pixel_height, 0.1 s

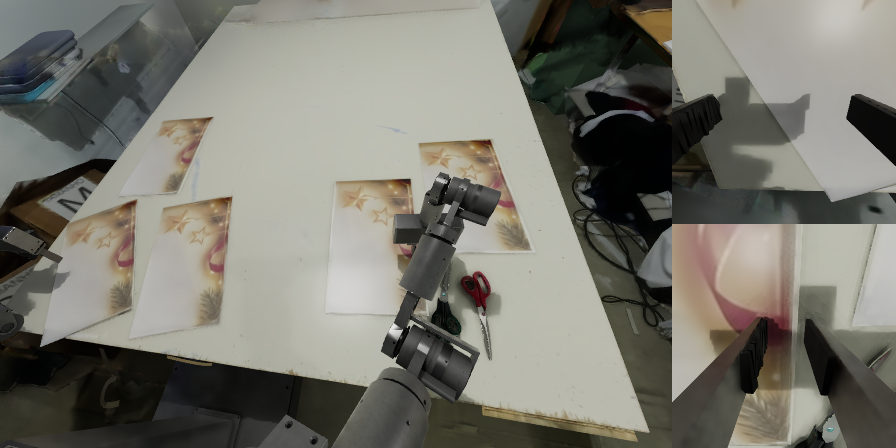R 161 749 358, 0 100 0, 100 0 -5, 27. L -1066 694 377, -2 100 -3, 99 2 -14, 96. Camera 776, -10 84 53, 99 12 0

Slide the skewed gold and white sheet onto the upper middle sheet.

R418248041500500500499
